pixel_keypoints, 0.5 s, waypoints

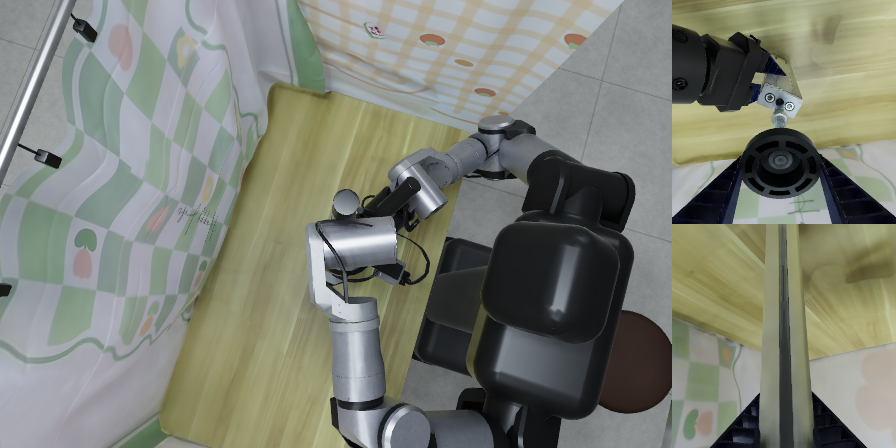R 6 85 1216, -51 53 68, 64 76 -10, 30. L 4 57 986, 0 13 99, -41 90 -12, 59. Camera 1423, 0 -13 -99

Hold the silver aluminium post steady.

R531515500500549499505560501 L503538507497559509506531504
